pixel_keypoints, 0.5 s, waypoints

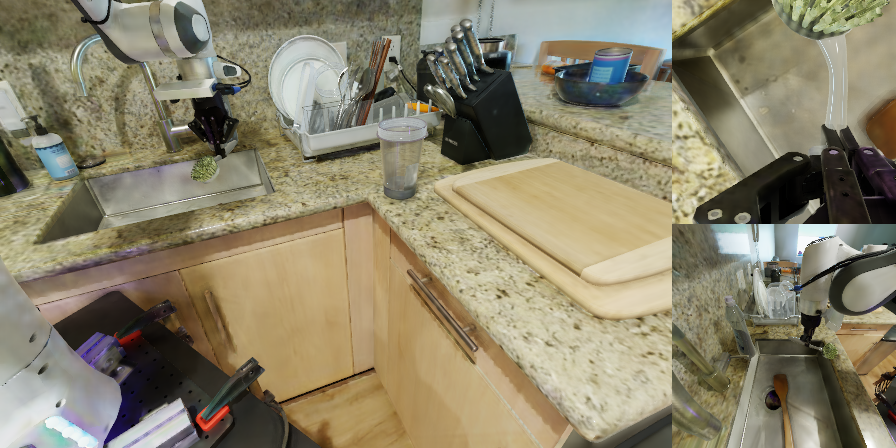R -293 -179 845, 9 87 48, -97 -3 23, 6. Camera 522, -7 -84 -55

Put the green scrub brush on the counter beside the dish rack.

R387322470401397477398394485
